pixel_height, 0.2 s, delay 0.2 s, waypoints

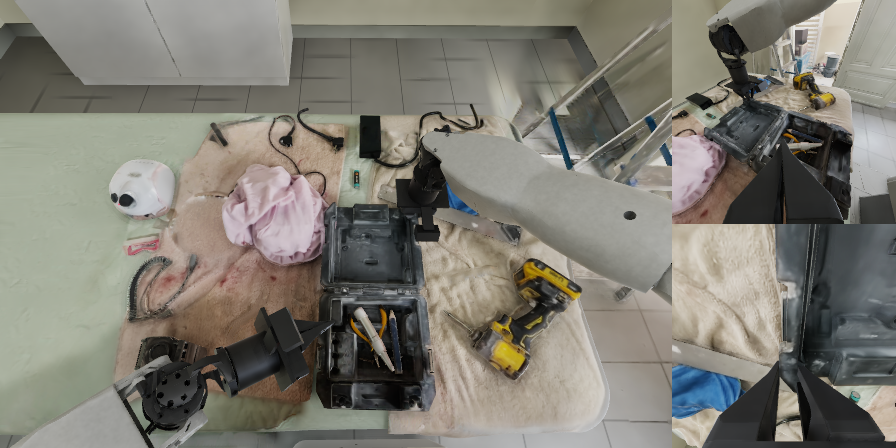R 178 648 359, 1 100 1, -100 1 2, 18. L -9 506 90, 83 35 44, 46 1 -89, 0. Camera 678, 1 89 46, 100 -1 0

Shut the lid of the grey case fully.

R413214030500500501497 L326329171498498498500
